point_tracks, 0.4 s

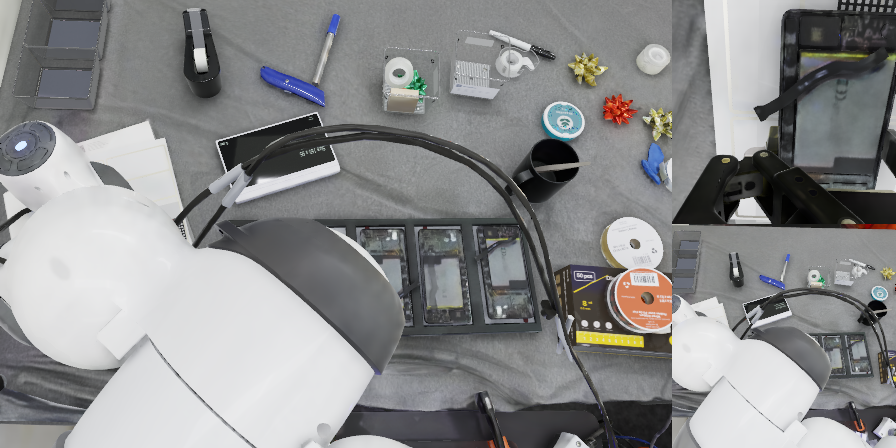R -335 37 895, -5 34 94, -31 -90 31, 76. Camera 899, 7 -35 -93
0: (100.2, 221.2, 0.782)
1: (132.1, 275.0, 0.880)
2: (120.6, 220.3, 0.910)

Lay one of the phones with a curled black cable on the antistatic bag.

0: (103.1, 218.8, 0.790)
1: (130.2, 261.6, 0.893)
2: (124.2, 229.7, 0.911)
